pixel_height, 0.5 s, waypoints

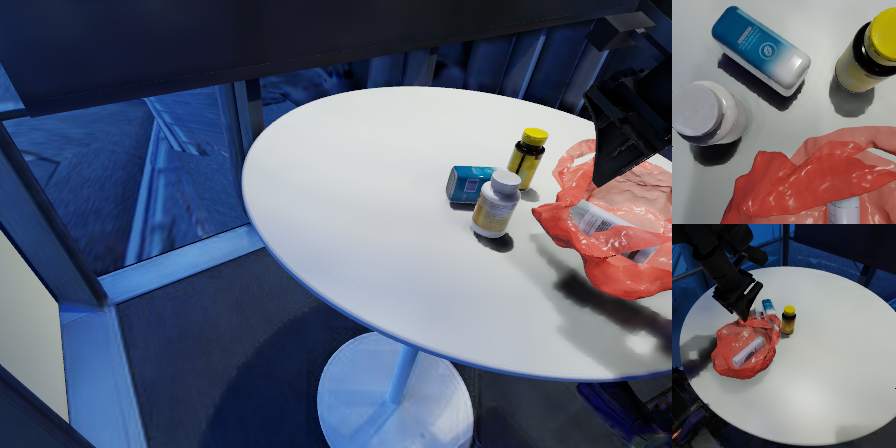R 371 239 409, -24 90 35, 83 1 56, 53. Camera 371, 2 64 77, 100 -4 0

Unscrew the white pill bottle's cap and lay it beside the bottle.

R559142171507507503513
